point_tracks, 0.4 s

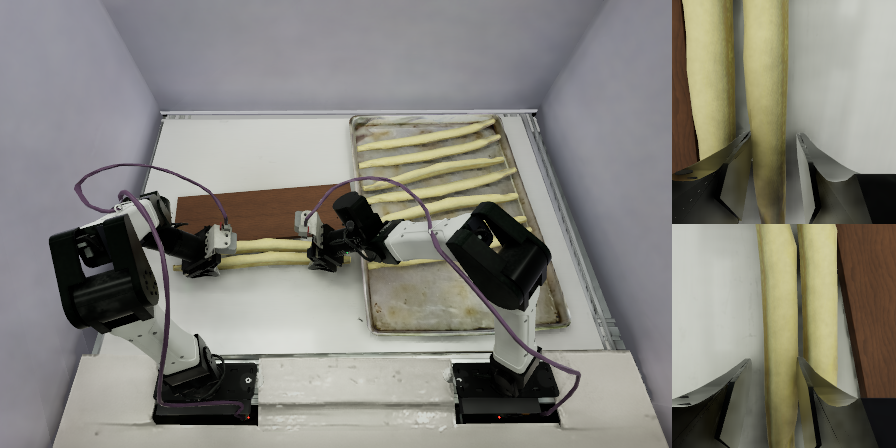R -60 81 906, -84 24 49, 3 -88 48, 37. L -283 96 906, 60 33 73, 14 86 -49, 36. Camera 859, 1 -50 -87
0: (354.4, 247.5, 0.847)
1: (310.2, 269.1, 0.892)
2: (311.7, 247.2, 0.919)
10: (170.9, 250.4, 0.818)
11: (216.9, 275.1, 0.892)
12: (217.2, 253.7, 0.920)

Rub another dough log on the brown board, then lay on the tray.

0: (354.6, 249.8, 0.850)
1: (310.9, 272.0, 0.895)
2: (312.0, 251.4, 0.921)
10: (171.2, 251.6, 0.817)
11: (217.1, 276.2, 0.891)
12: (217.5, 255.8, 0.918)
